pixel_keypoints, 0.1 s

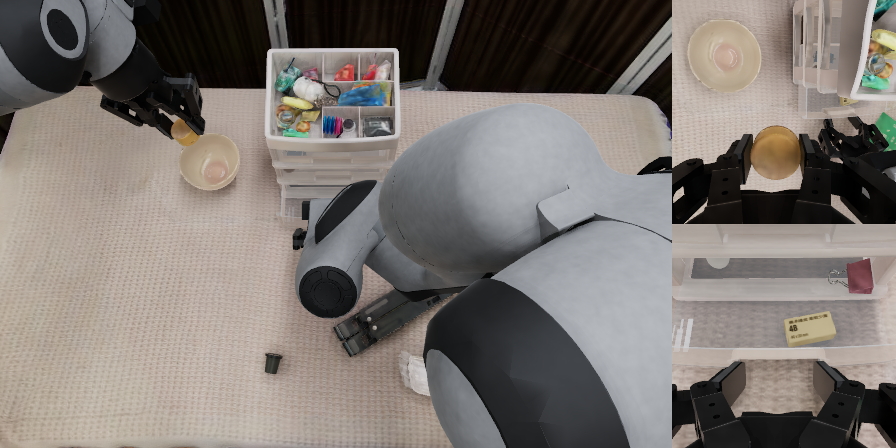R -4 14 868, 2 -21 98, 100 1 -2, 55. L -218 -140 661, 27 36 89, 96 -9 -26, 35. Camera 839, -1 -37 -93

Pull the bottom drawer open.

R497566484477536486521535486 L290271500353352507341355493
